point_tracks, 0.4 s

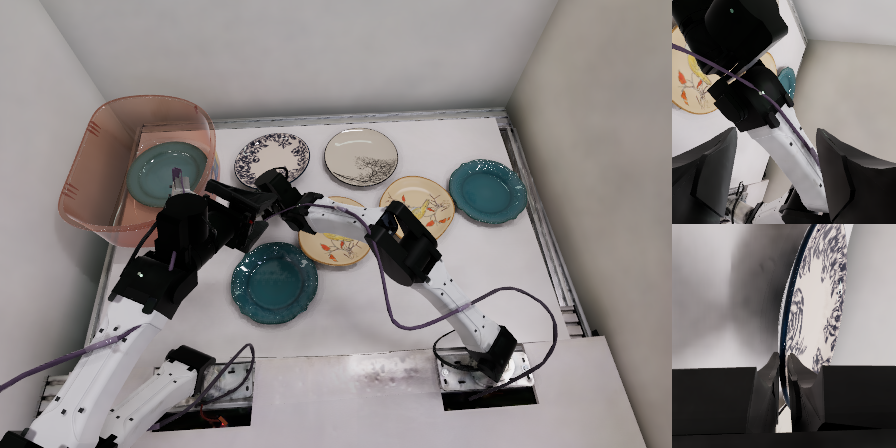R -159 -98 1065, -48 -30 83, -20 -88 -43, 5. L -137 -26 751, 33 -51 80, 33 -73 -60, 63. Camera 940, 0 -49 -87
0: (293.7, 198.3, 0.966)
1: (277.5, 191.5, 1.070)
2: (274.9, 183.0, 1.060)
10: (227.8, 245.2, 0.655)
11: (267.9, 193.1, 0.726)
12: (258.2, 226.2, 0.775)

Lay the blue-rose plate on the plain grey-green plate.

0: (334.0, 174.8, 0.850)
1: (305.5, 162.6, 0.941)
2: (303.8, 154.9, 0.929)
10: (228.8, 242.8, 0.657)
11: (266.0, 189.5, 0.728)
12: (257.0, 223.4, 0.778)
